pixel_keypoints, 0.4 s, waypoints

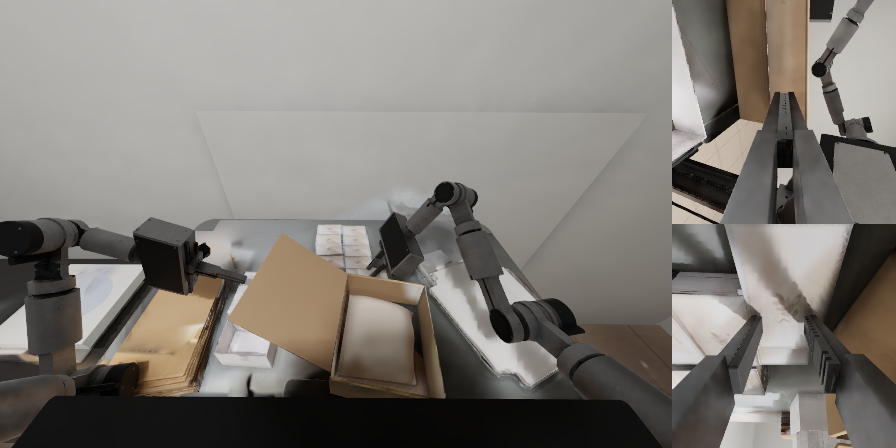R 105 142 683, -45 68 57, 6 66 -75, 28. L -196 111 465, 94 31 15, 33 -72 -61, 0. Base. Head 0 40. Camera 590, 0 -76 -64

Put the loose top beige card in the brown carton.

R564529497537550518541585478 L345560509 B500500500 E500500
